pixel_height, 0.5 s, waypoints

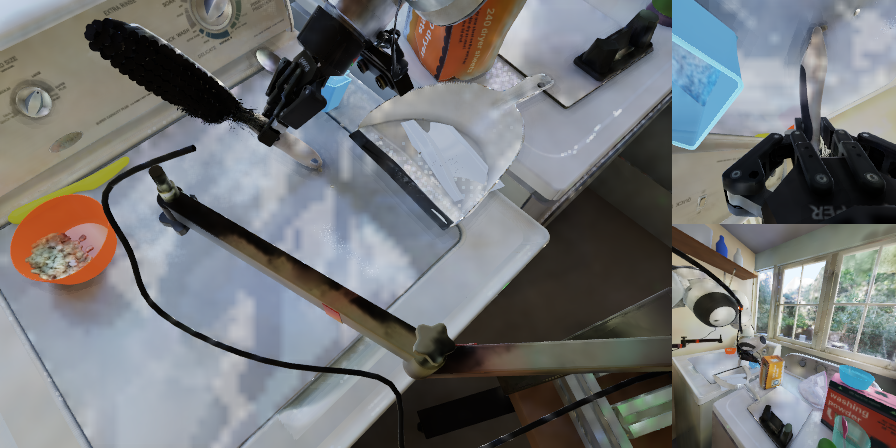R -91 456 375, -62 60 -50, 33 -38 -86, 23. Camera 533, 0 89 46, 100 0 0

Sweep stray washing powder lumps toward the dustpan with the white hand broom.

R271141076502499501477
